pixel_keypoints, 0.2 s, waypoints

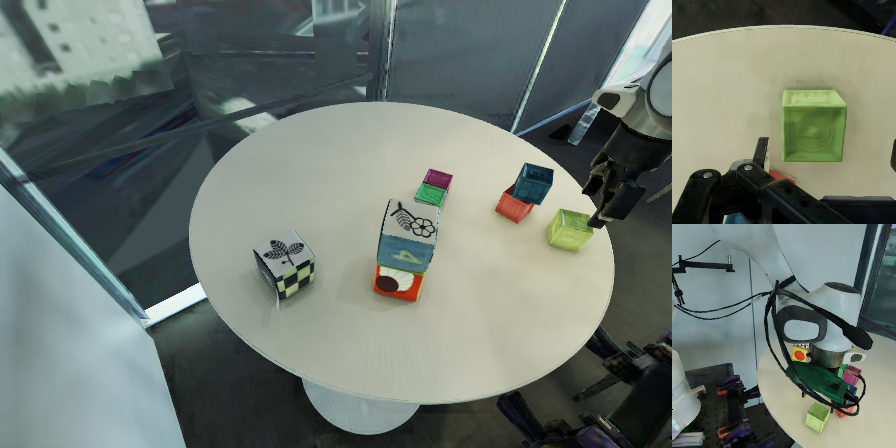R 461 -26 588, 1 69 72, -37 67 -64, 87. Camera 504, -1 -69 -72

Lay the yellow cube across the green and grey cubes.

R790393512746449510752505512
